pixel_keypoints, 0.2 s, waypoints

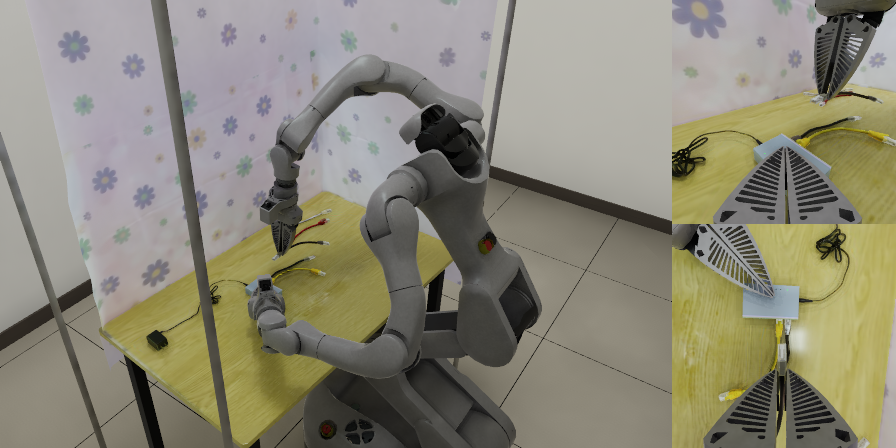R -166 80 1914, -9 83 56, -82 -37 43, 9. L -221 193 1848, -20 -22 95, 98 -12 18, 0. Camera 1241, 0 -83 -56

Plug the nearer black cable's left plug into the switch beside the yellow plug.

R449493492451543493447539492 L431620500431599501424601501
